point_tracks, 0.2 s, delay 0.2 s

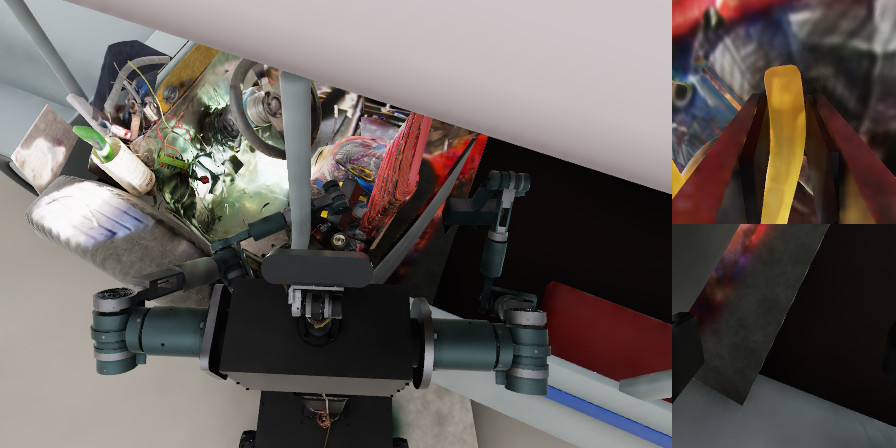R 391 15 1271, -2 45 89, 100 1 2, 80. L 58 -35 1402, 25 25 93, -41 90 -13, 15. Camera 1263, 1 -47 -88
0: (472.7, 210.7, 1.164)
1: (444.5, 228.6, 1.270)
2: (476.1, 229.1, 1.272)
10: (344.5, 203.6, 1.290)
11: (350.6, 218.4, 1.400)
12: (354.6, 209.4, 1.404)

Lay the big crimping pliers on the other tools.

0: (472.7, 210.7, 1.164)
1: (444.5, 228.6, 1.270)
2: (476.1, 229.0, 1.272)
10: (344.7, 200.4, 1.272)
11: (351.8, 213.5, 1.383)
12: (354.2, 208.3, 1.385)
